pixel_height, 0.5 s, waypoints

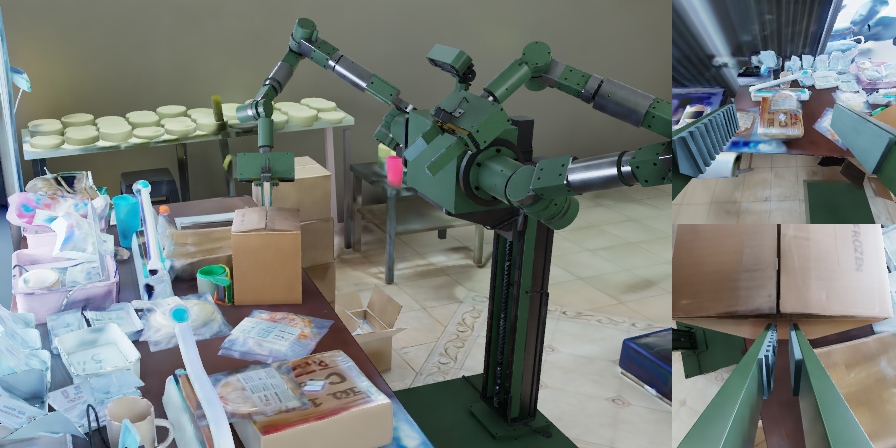R -187 670 1963, 3 86 -51, -100 0 -6, 11. L 155 363 1332, -74 62 -27, -36 -2 93, 86. Camera 868, 0 34 94, 100 0 0

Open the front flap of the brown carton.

R268207203500500500499 L422160505
